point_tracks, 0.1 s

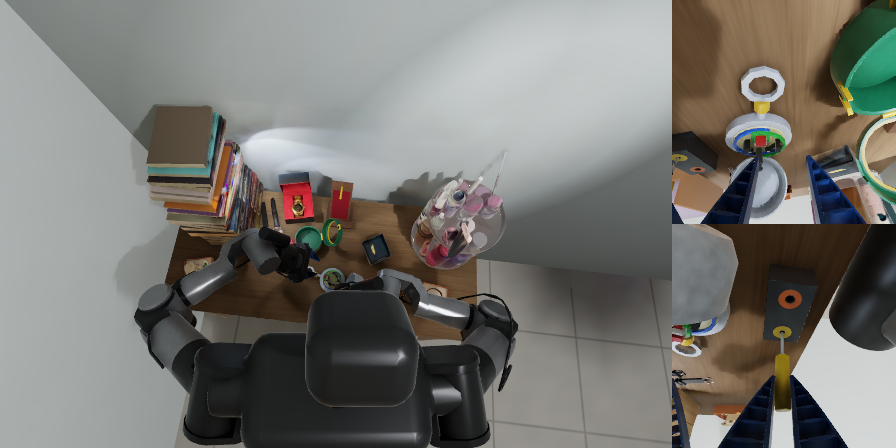R -27 265 1124, -54 31 78, 10 95 -30, 13. L -66 139 1174, 47 27 84, 17 -96 21, 39. Camera 1239, 1 -32 -95
0: (349.2, 303.2, 1.030)
1: (326.9, 303.1, 1.129)
2: (327.9, 313.7, 1.119)
10: (295.3, 259.9, 1.073)
11: (317.5, 257.7, 1.180)
12: (314.2, 275.5, 1.168)

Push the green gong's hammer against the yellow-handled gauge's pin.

0: (349.8, 302.7, 1.027)
1: (327.8, 304.9, 1.124)
2: (328.5, 311.4, 1.118)
10: (295.3, 259.9, 1.073)
11: (317.5, 257.6, 1.180)
12: (314.2, 275.6, 1.168)
